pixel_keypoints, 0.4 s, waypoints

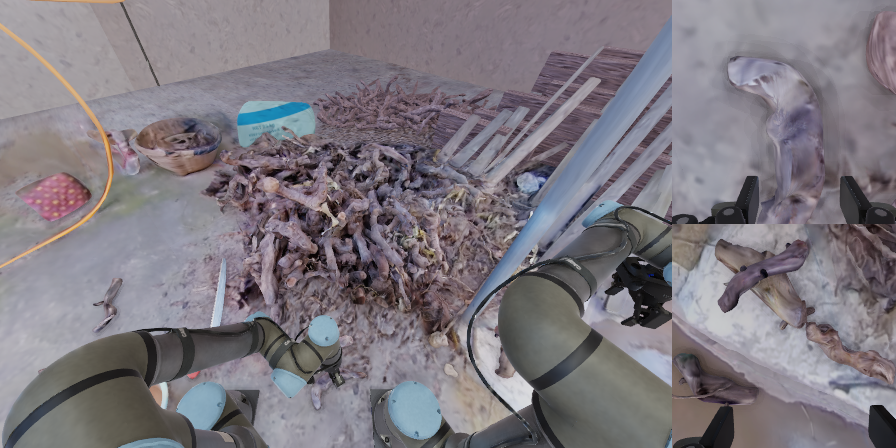R 769 232 694, 0 70 71, 26 -69 68, 87. L -15 498 848, 3 75 66, -48 -57 67, 56. Camera 1073, 0 -70 -71

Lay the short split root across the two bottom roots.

R818592500 L501666412497676422506705428
